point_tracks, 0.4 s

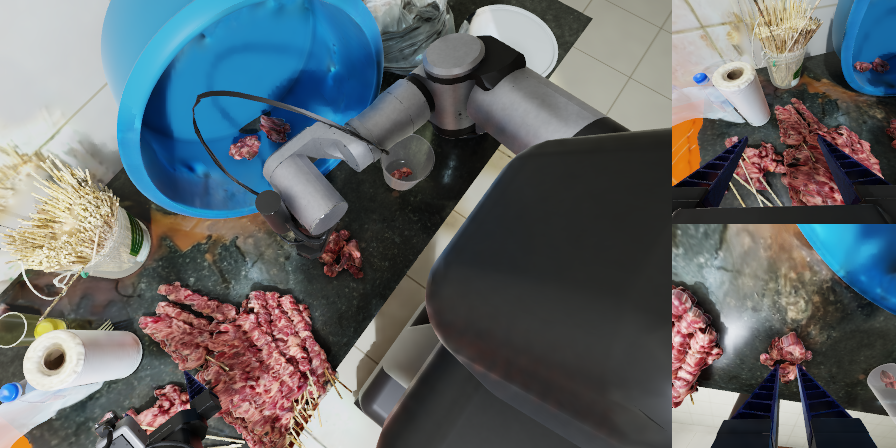R -23 32 820, 1 28 96, 40 -88 25, 27. L -282 273 618, -50 -45 74, 80 -57 20, 103. Camera 874, -1 -28 -96
0: (322.3, 222.9, 0.705)
1: (320.4, 249.2, 0.814)
2: (329.5, 229.2, 0.826)
10: (172.0, 465.7, 0.530)
11: (191.4, 371.8, 0.631)
12: (121.9, 423.3, 0.606)

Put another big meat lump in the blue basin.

0: (322.7, 225.2, 0.716)
1: (317.4, 260.1, 0.820)
2: (333.0, 222.1, 0.843)
